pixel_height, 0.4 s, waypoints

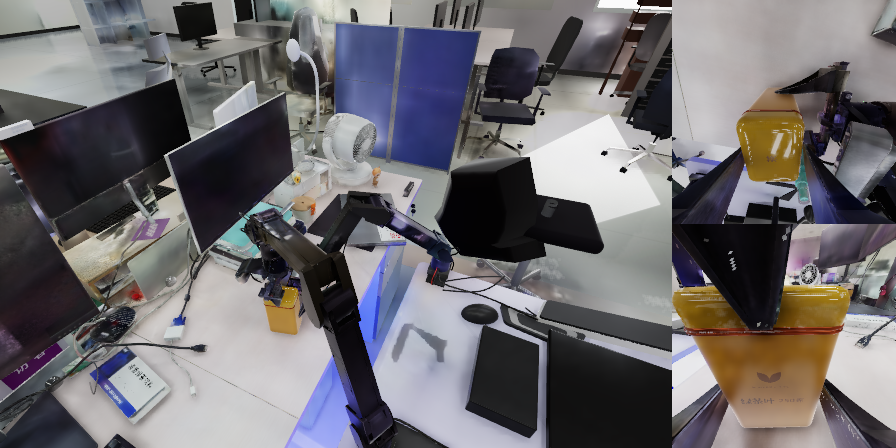R -141 778 613, -17 8 -98, -98 2 17, 83. L -146 693 603, 1 100 -1, 17 0 99, 59. Camera 825, 0 61 80, 100 0 0

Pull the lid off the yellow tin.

R285312046500500500459 L280289154499500506459
